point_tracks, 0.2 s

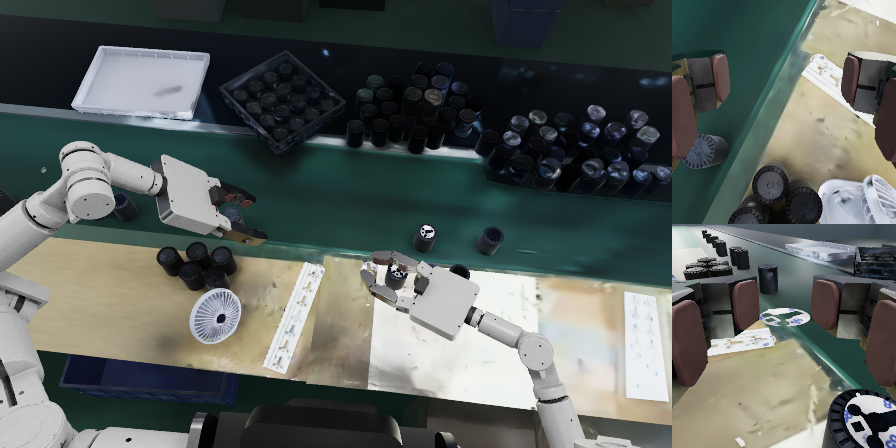R 89 113 1234, -83 -39 39, 54 -71 45, 41. L -207 -10 1162, 53 23 82, 30 85 -43, 102. Camera 1278, 1 -48 -88
0: (409.0, 285.5, 1.186)
1: (363.3, 274.4, 1.220)
2: (374.8, 257.4, 1.247)
10: (219.3, 207.8, 1.064)
11: (259.8, 240.8, 1.136)
12: (249.0, 200.2, 1.189)

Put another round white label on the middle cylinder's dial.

0: (428.0, 282.6, 1.187)
1: (381.5, 272.2, 1.217)
2: (392.0, 255.2, 1.245)
10: (219.3, 207.8, 1.064)
11: (259.8, 240.8, 1.136)
12: (249.1, 200.3, 1.189)
